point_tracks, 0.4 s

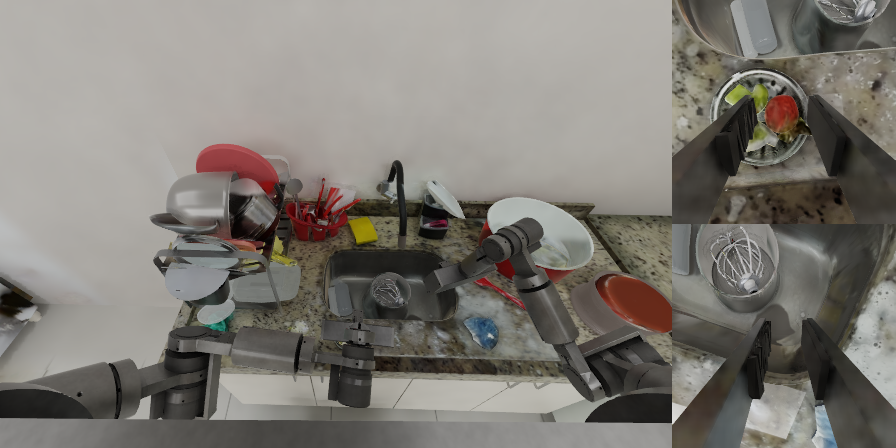R 314 193 876, -8 47 88, 95 -23 21, 22. L 55 300 813, 4 32 95, 99 8 -7, 36. Base. Camera 846, 0 -68 -74
0: (458.1, 275.4, 0.770)
1: (434.1, 290.0, 0.871)
2: (446.2, 286.1, 0.880)
10: (356.9, 332.6, 0.699)
11: (365.8, 332.3, 0.811)
12: (345.9, 330.1, 0.815)
base: (0.000, 0.000, 0.000)

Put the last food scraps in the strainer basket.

0: (458.1, 275.4, 0.770)
1: (434.0, 290.0, 0.871)
2: (446.3, 286.1, 0.880)
10: (357.4, 331.2, 0.695)
11: (366.2, 331.2, 0.807)
12: (346.4, 329.0, 0.811)
